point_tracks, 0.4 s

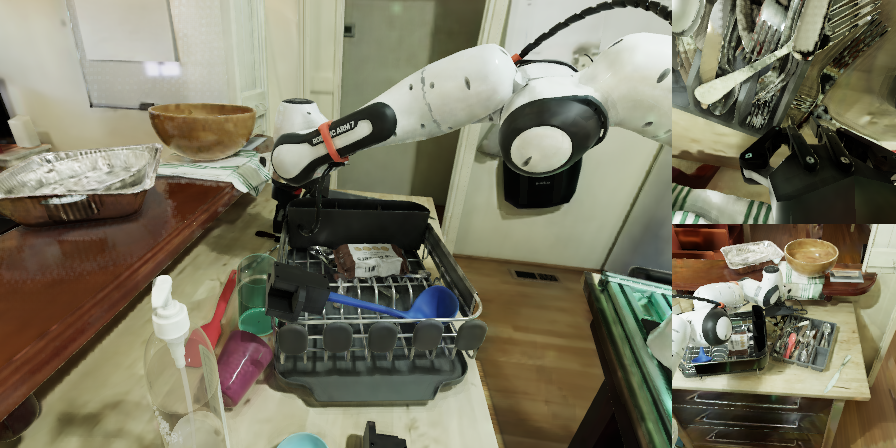R -145 27 905, -19 83 53, -5 53 -84, 29. Camera 452, 4 -89 -45
0: (285.5, 194.2, 0.841)
1: (282.1, 229.1, 0.926)
2: (278.6, 239.6, 0.884)

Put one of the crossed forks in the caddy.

0: (284.3, 196.0, 0.841)
1: (277.5, 232.2, 0.919)
2: (275.0, 242.0, 0.877)
